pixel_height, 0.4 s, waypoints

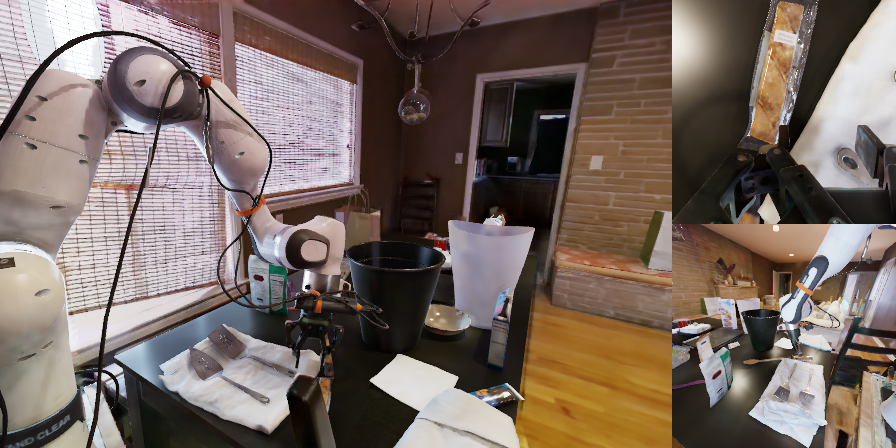R -57 490 684, -13 96 -26, -98 -16 -11, 54. Camera 556, 0 21 98, 100 -1 0

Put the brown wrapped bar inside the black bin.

R327375059478528482499
